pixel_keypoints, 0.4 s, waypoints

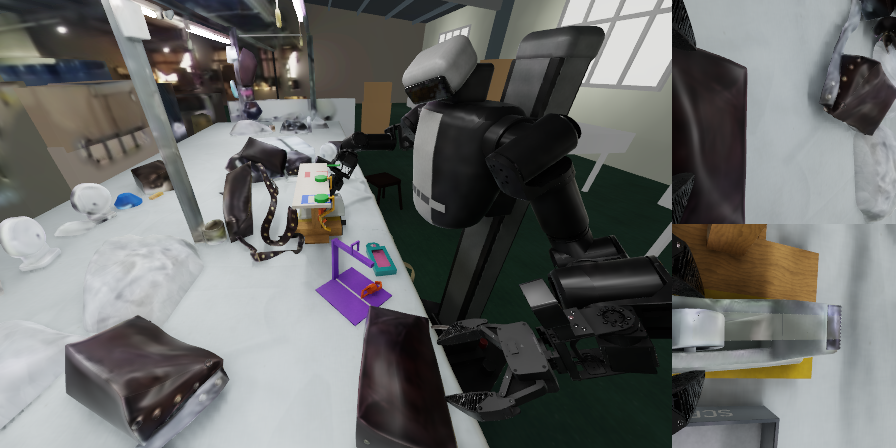R -70 -86 1230, -48 78 39, -14 -51 85, 58. L 178 257 448, -80 40 46, 21 -53 82, 92. Camera 662, -1 -86 -52

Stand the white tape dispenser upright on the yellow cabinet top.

R493445493481477512482472484
